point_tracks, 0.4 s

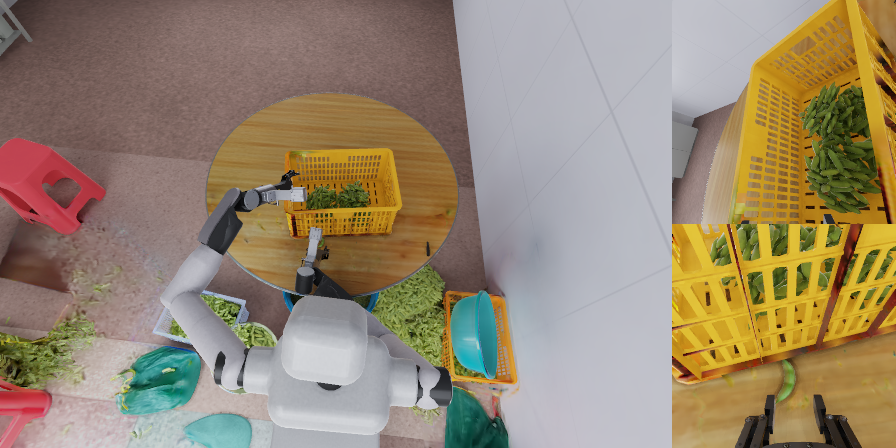R -63 95 1405, 16 -35 93, 98 20 -9, 35. L -140 -142 1274, 53 -27 80, 9 96 27, 70. Camera 1309, 2 -51 -86
0: (314.0, 260.9, 1.294)
1: (313.8, 246.2, 1.408)
2: (327.1, 249.1, 1.403)
10: (275.5, 191.5, 1.178)
11: (299.0, 197.0, 1.286)
12: (296.1, 172.5, 1.262)

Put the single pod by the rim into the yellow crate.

0: (316.5, 254.9, 1.333)
1: (316.0, 241.0, 1.446)
2: (329.2, 243.8, 1.441)
10: (275.5, 191.5, 1.178)
11: (299.1, 197.1, 1.286)
12: (296.1, 172.5, 1.262)
